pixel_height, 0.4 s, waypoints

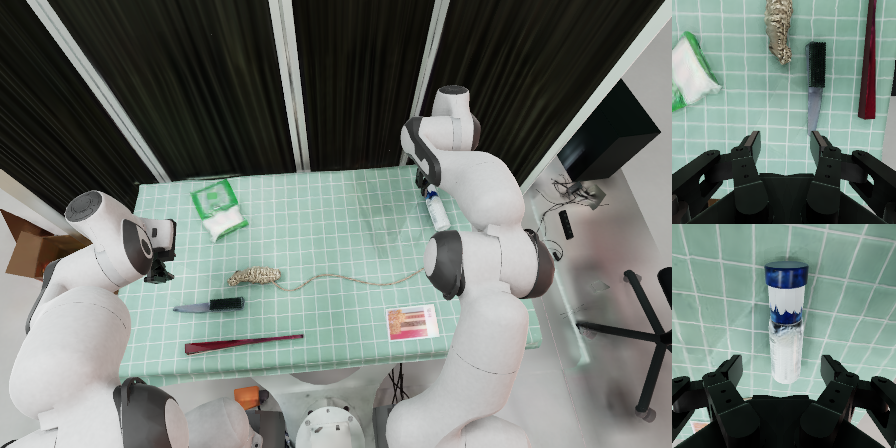R 305 1079 610, 6 94 -32, 97 1 22, 75. L -419 977 340, 10 100 1, 10 0 -99, 49. Camera 1179, 0 91 42, 100 0 0

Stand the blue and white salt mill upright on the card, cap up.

R439192090499499498500 L169265202500500500499
